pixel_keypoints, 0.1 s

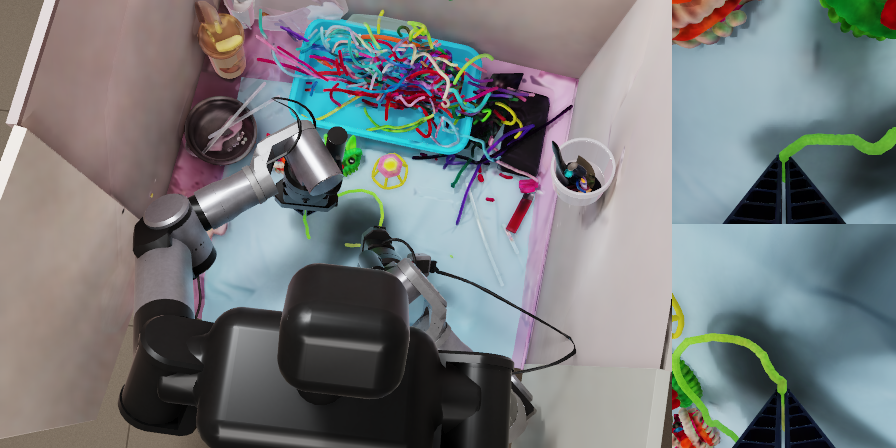R 58 46 1673, -7 -25 97, -11 96 24, 5. L -63 -25 1701, -5 29 96, 100 9 3, 5. Camera 1706, 0 -15 -99

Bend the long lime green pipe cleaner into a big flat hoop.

R535561500529527500528541500 L471454500475483500465481500
